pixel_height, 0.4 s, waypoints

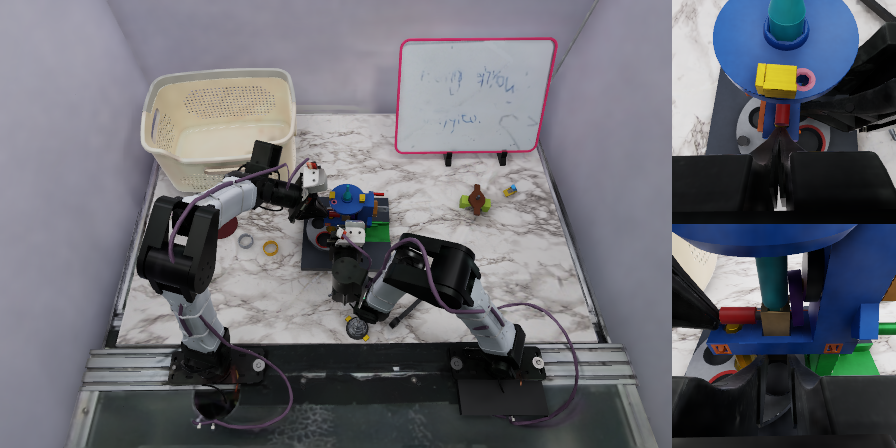R 29 880 483, 3 2 100, 100 2 -3, 20. L -22 836 505, 90 44 3, 5 -3 -100, 0. Camera 940, 1 87 49, 100 -1 0

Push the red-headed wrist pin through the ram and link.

R346230055498500497495 L324212103500500500500
